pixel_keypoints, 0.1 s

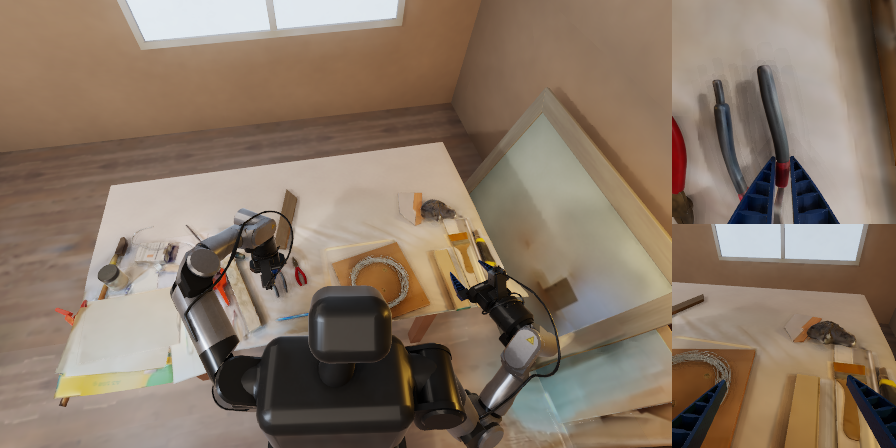R 409 143 1094, -37 -58 73, 92 -34 19, 101. L -233 193 1272, 6 72 69, -97 20 -13, 11. Camera 1177, -2 -57 -82

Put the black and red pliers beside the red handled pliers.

L430548504434582504440580503
